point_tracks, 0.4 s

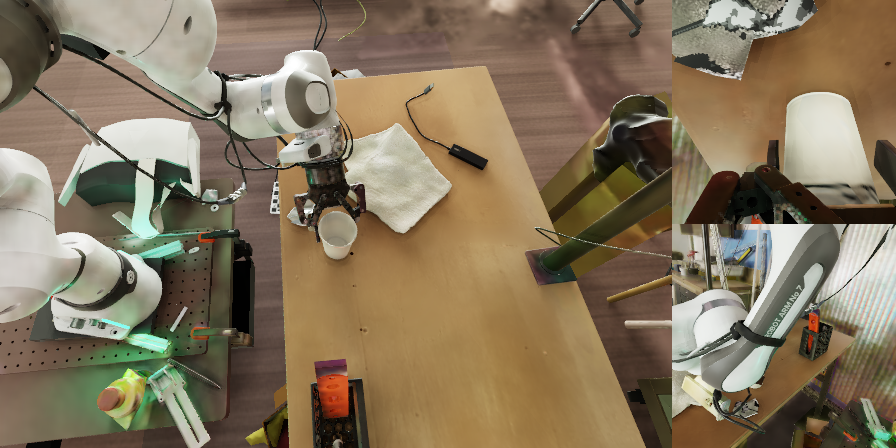R 1 25 749, 17 94 31, 97 -20 10, 71. Camera 825, -1 -45 -89
0: (326.4, 179.1, 0.712)
1: (314.8, 240.6, 0.745)
2: (357.9, 231.4, 0.754)

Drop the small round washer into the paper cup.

0: (327.0, 178.4, 0.714)
1: (312.6, 241.0, 0.744)
2: (363.1, 229.4, 0.755)
